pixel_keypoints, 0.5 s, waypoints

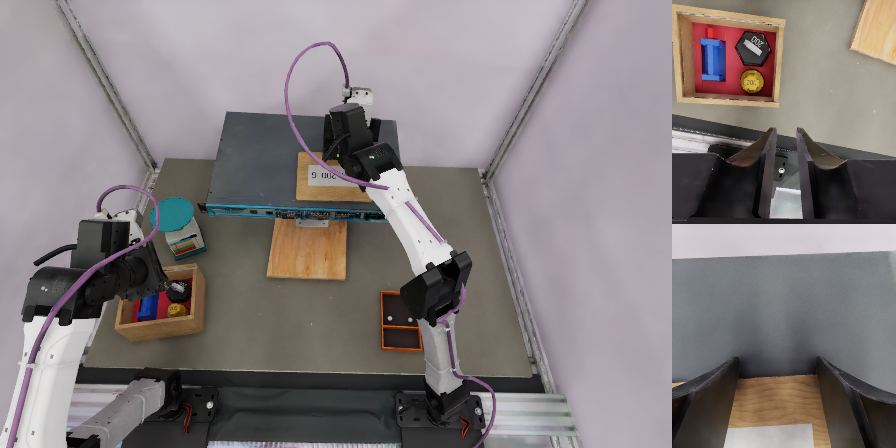R 29 -187 900, -1 -48 88, 100 7 5, 70. L -353 117 750, -3 -2 100, 96 -29 3, 19. Camera 964, 3 -57 -82

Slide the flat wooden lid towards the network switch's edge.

R512431474493402482534411476 L295605500334583500317590500
